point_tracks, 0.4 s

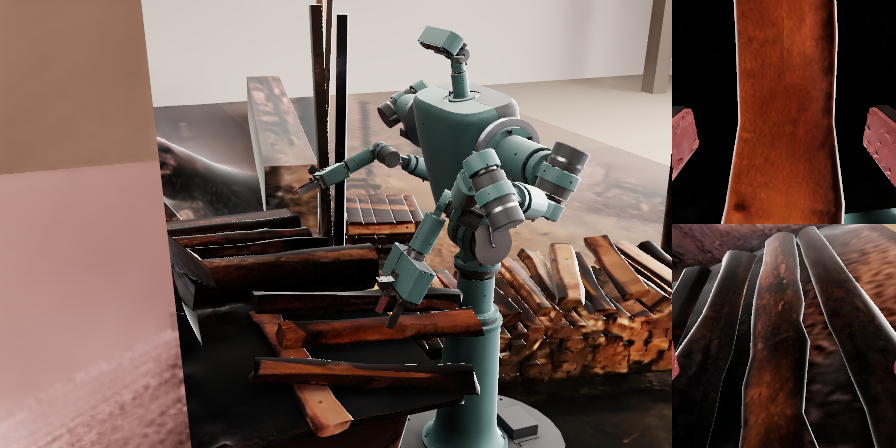R -109 -95 2293, -87 46 -17, -22 -5 97, 86. L 109 198 1691, -43 88 21, -27 -34 90, 67. Camera 823, 0 -94 -34
0: (334.5, 173.6, 2.314)
1: (302.4, 191.9, 2.241)
2: (296.2, 191.7, 2.344)
10: (410.2, 266.9, 1.666)
11: (379.4, 306.0, 1.730)
12: (392.3, 323.8, 1.652)

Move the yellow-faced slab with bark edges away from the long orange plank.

0: (334.4, 173.6, 2.314)
1: (302.3, 191.9, 2.241)
2: (296.2, 191.8, 2.344)
10: (409.0, 251.8, 1.611)
11: (376.7, 290.4, 1.687)
12: (390.6, 312.1, 1.590)
